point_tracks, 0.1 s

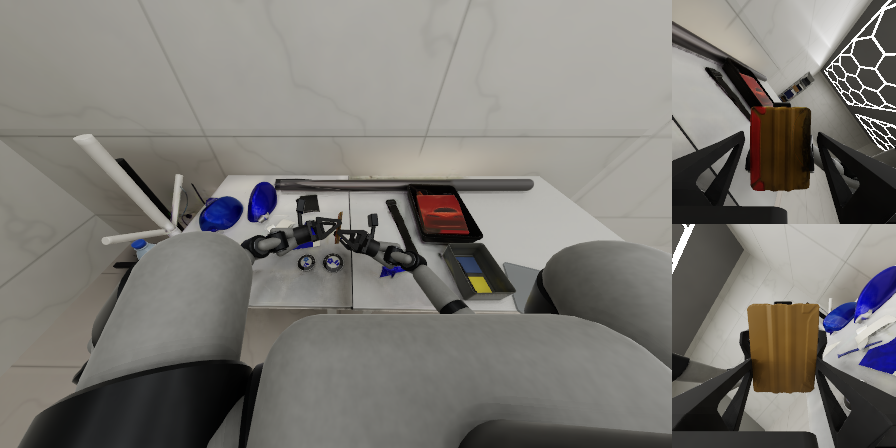R 9 32 612, -91 -40 -10, -16 11 98, 72. L -1 1 613, 94 -29 19, 17 -10 -98, 88. Base. Camera 648, 0 -69 -72
0: (371.7, 247.9, 0.625)
1: (341.5, 232.8, 0.567)
2: (336.6, 234.4, 0.658)
10: (299.8, 235.5, 0.590)
11: (338.6, 222.5, 0.560)
12: (333.1, 225.7, 0.666)
base: (0.000, 0.000, 0.000)

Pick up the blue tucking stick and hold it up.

0: (379.5, 248.4, 0.624)
1: (348.8, 234.0, 0.575)
2: (344.3, 235.3, 0.655)
10: (292.6, 234.2, 0.590)
11: (331.5, 222.0, 0.560)
12: (326.6, 225.1, 0.668)
